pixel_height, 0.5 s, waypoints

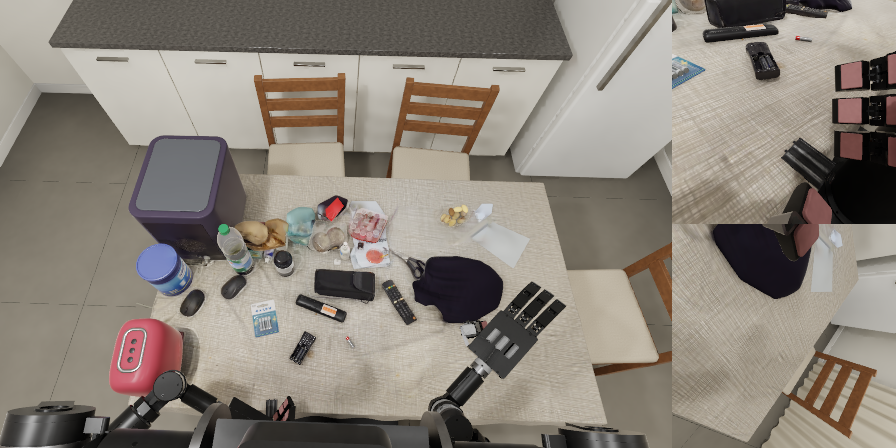R 468 1094 263, 2 33 94, 100 0 -2, 117, tips -37 84 167, 69 210 227, 65 238 202, 64 257 170. L -216 1325 36, 8 92 -38, -97 -2 -24, 55, tips -24 -98 159, -25 -153 166, -31 -175 143, -31 -194 116. Camera 1371, 0 88 47, 100 0 0

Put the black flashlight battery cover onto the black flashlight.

Ri499500500m500500500r499500500 L272414031513514488499t500500500i500500500m500500500r500500500
